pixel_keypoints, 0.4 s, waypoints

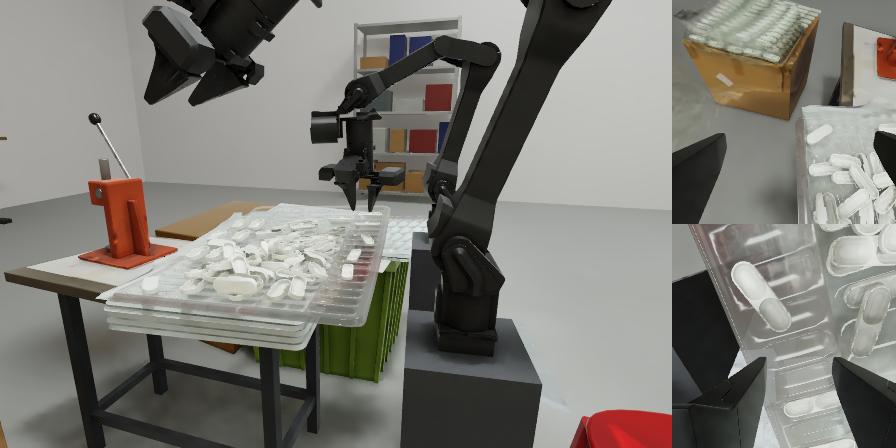R 59 -40 884, 5 94 34, -88 -12 46, 37. L -192 -154 473, -74 60 31, 18 -26 95, 86. Camera 339, 0 -97 -25

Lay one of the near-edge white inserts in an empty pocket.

R530398467544479476519479459 L408199500
